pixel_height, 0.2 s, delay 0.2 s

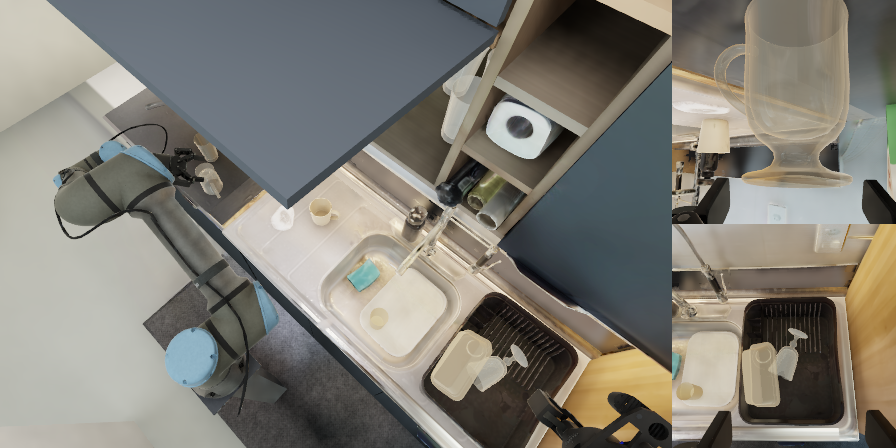R 365 678 -10, 30 89 35, 73 1 -68, 88. L -476 1173 793, 92 37 12, -13 0 99, 87. Camera 1290, 0 90 44, 100 0 0

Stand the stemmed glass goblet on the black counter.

L202165146500500500501
